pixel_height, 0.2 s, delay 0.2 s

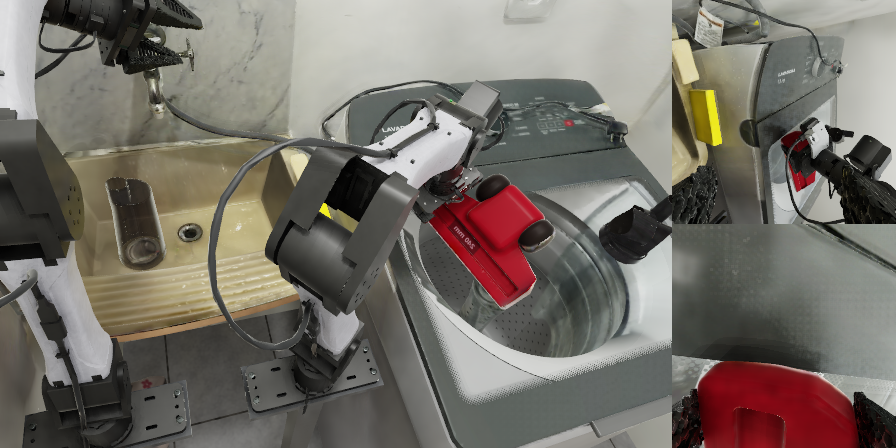R 255 564 539, 27 89 36, 75 -43 51, 72. L -153 355 582, 78 47 42, 52 -86 0, 63. Camera 1253, 11 77 63, 99 -14 0

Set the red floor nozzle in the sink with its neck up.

R440190716498501501459 L183040899500500500499
